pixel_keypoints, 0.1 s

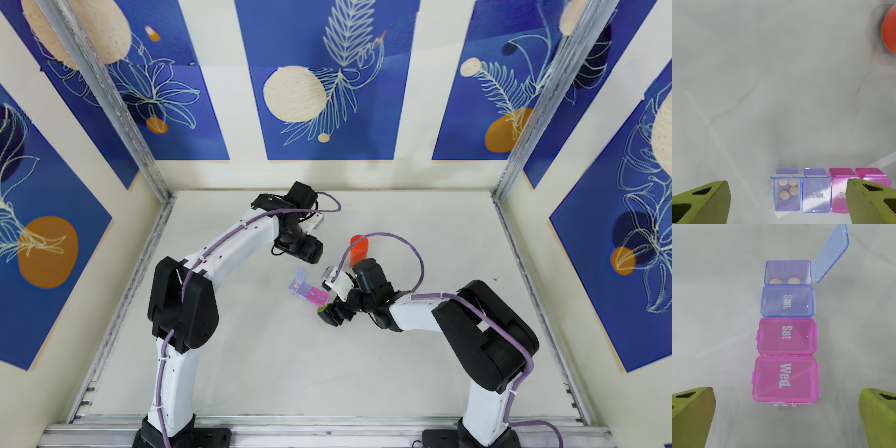R -20 198 889, -70 11 70, 46 -68 57, 73. L -88 76 893, 14 40 90, 89 35 -30, 56. Camera 860, -1 -63 -78

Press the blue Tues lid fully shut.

R521613513478631511497586513 L461520543481555536461541533
